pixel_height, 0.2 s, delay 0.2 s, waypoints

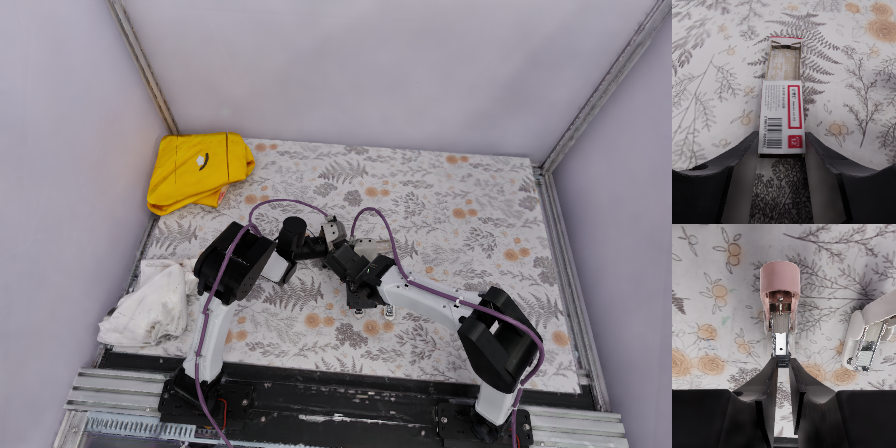R 75 938 346, -1 93 37, 100 -1 4, 12. L 56 970 502, 95 22 23, 24 0 -97, 37. Camera 987, 1 86 52, 100 -2 0

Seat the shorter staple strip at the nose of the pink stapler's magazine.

R360301051500499501497 L350249018501497499498
